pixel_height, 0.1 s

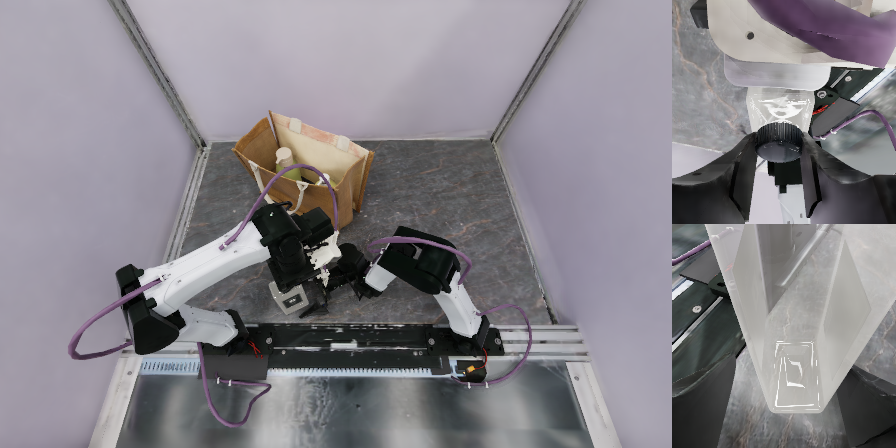R -123 827 218, -89 8 -44, -44 5 90, 77. L -139 687 227, 0 100 -1, 45 -1 -89, 34. Camera 864, -2 87 49, 100 2 0

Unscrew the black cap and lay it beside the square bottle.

R296298046501502504499 L285282177500500500466
